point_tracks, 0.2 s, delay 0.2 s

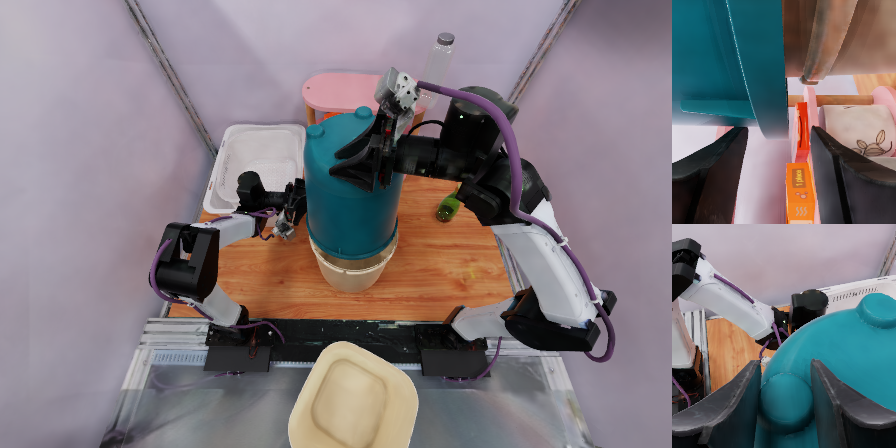R 6 -104 442, -96 -18 19, 25 -84 47, 35. L -48 -88 760, 100 5 -5, 2 50 86, 43. Camera 859, -2 -51 -86
0: (412.7, 172.3, 0.420)
1: (335.5, 174.0, 0.429)
2: (343.6, 150.1, 0.455)
10: (278.0, 191.5, 0.765)
11: (320.0, 199.7, 0.787)
12: (318.4, 186.4, 0.733)

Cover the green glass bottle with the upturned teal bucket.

0: (416.4, 160.9, 0.399)
1: (338.1, 156.5, 0.420)
2: (341.2, 147.8, 0.430)
10: (276.9, 189.2, 0.754)
11: (319.5, 198.0, 0.776)
12: (317.9, 183.5, 0.721)
